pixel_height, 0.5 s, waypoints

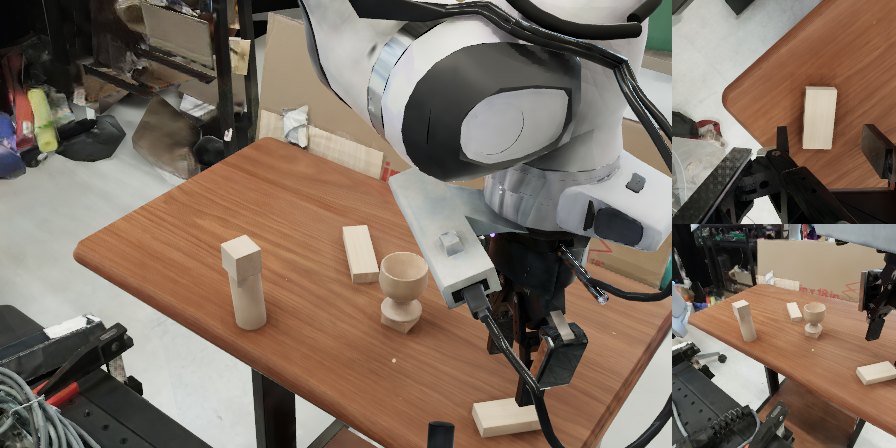R 149 478 472, -1 100 -1, -22 1 98, 57. Camera 550, 0 57 82, 100 0 0

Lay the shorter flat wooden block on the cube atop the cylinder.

R524380059501505500501
